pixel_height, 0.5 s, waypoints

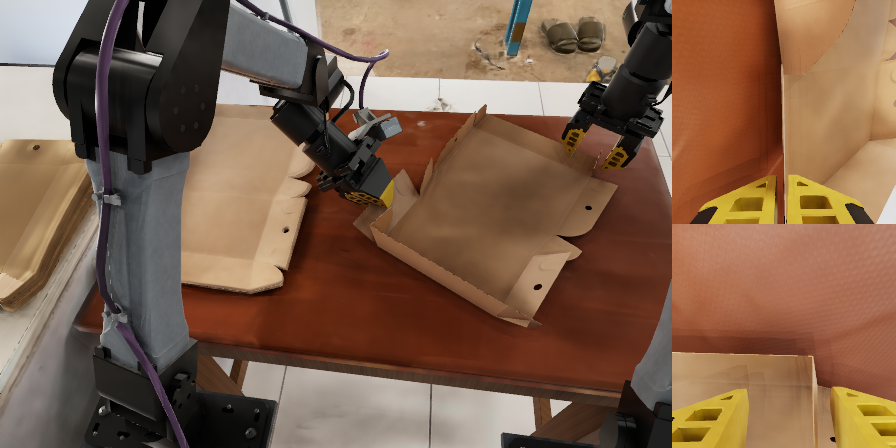R 334 511 472, -15 99 -8, 78 7 -62, 39. L 29 514 410, 67 67 -34, 53 -74 -42, 1. Camera 542, -6 81 58, 100 8 0

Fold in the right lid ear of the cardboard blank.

R600157034496501493501 L383201026500500501499
